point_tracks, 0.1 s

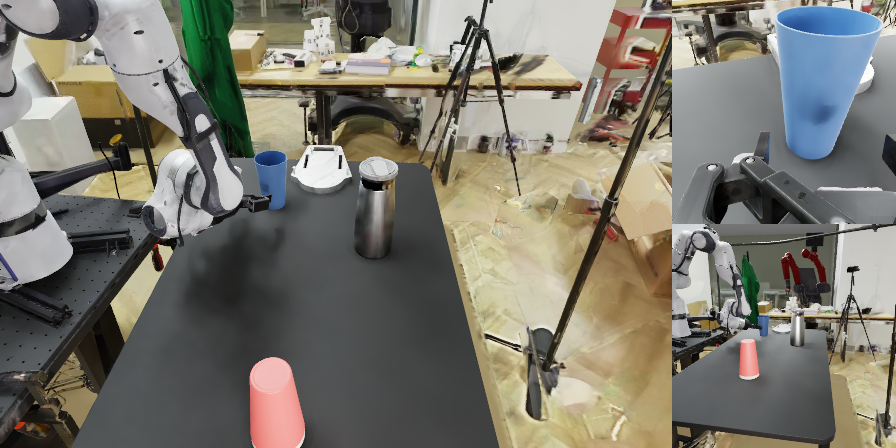R -211 -80 1177, 43 -23 87, 89 26 -37, 87. Camera 717, 1 -80 -60
0: (227.2, 202.1, 1.072)
1: (239.8, 188.9, 1.196)
2: (273.3, 198.5, 1.157)

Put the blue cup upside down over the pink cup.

0: (227.8, 201.9, 1.076)
1: (240.3, 189.2, 1.201)
2: (273.6, 199.6, 1.162)
